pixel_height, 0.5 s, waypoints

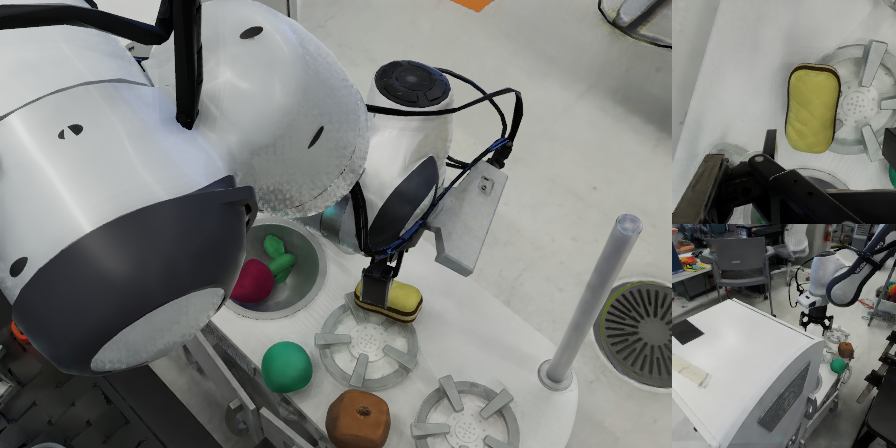R 68 898 509, -1 100 -1, -36 -1 -93, 77. Camera 1017, 0 84 54, 100 0 0

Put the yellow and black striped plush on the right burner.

R390299039501505500500
